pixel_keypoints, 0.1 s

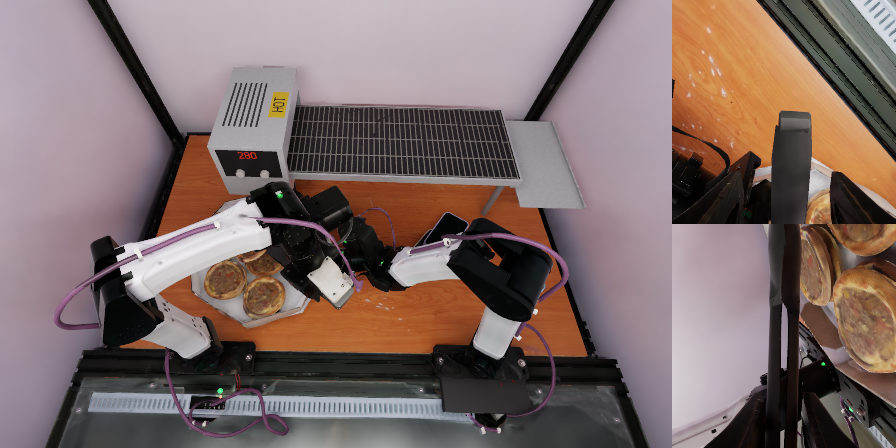R -99 106 782, -95 20 24, 31 72 63, 17. L -24 127 690, 26 66 70, -68 64 -35, 43. Camera 851, -2 -52 -85

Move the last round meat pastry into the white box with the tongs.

R507557500454564501459578496 L470543503481616496501586495
